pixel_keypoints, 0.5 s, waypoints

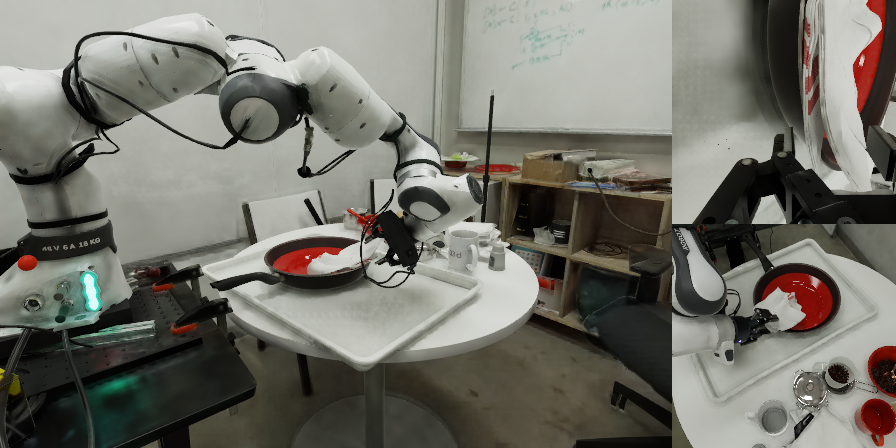R 102 74 1050, -56 44 70, -46 -87 17, 57. Camera 450, -3 -96 -28

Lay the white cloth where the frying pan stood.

R568516491541556493535538488
